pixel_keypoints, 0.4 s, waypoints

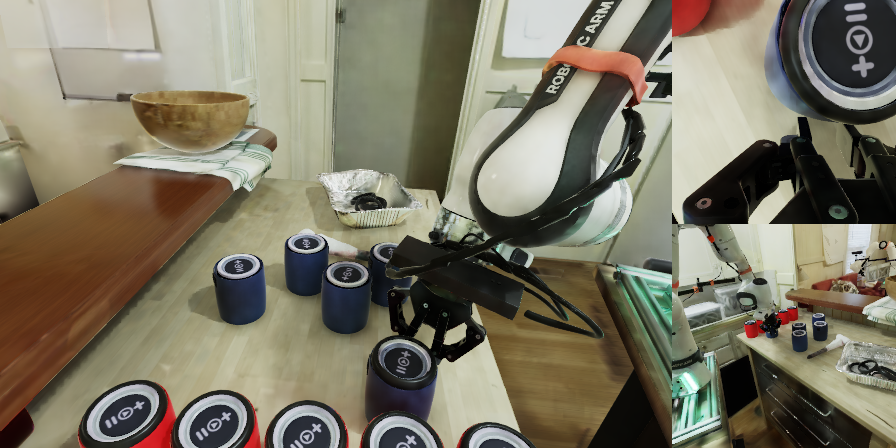R 109 191 504, -30 92 24, -84 -37 39, 23. Camera 440, 4 -89 -45

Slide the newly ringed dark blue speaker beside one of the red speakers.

R606603492588728496563706492
